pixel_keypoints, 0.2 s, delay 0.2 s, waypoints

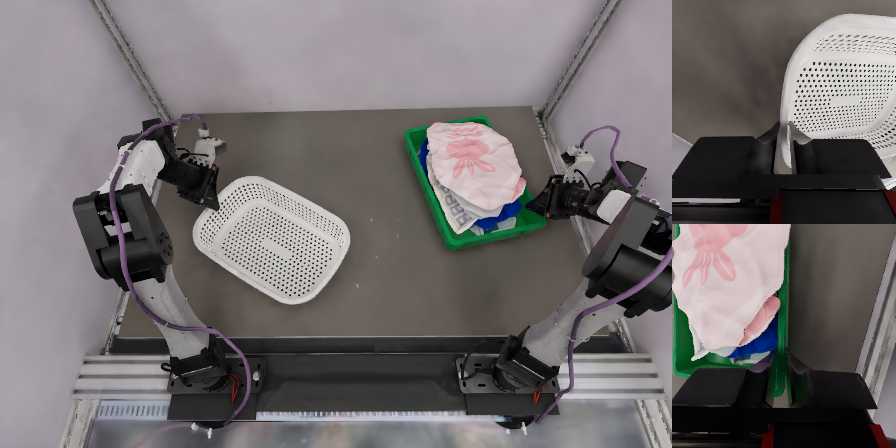R 489 -50 927, -33 -31 89, 94 -7 32, 13. L -304 -52 934, 41 21 89, 83 30 -46, 12. Camera 860, -4 -49 -87

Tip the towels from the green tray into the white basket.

R735498511690479514696479510 L341459512387484500372474516
